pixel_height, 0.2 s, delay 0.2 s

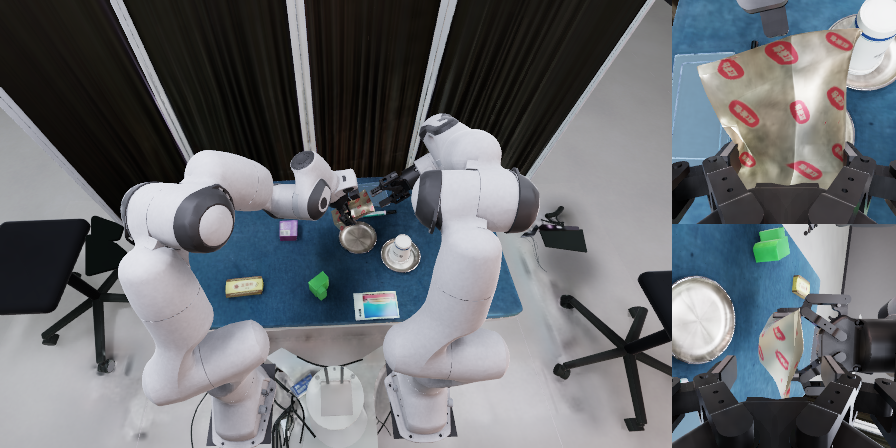R 129 911 710, -84 47 -26, -45 -88 -14, 74. L 41 960 690, 41 90 13, 15 7 -99, 73. Camera 1102, -1 83 56, 100 1 0

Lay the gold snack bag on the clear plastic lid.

R373201183501502497501 L351212142500500500499
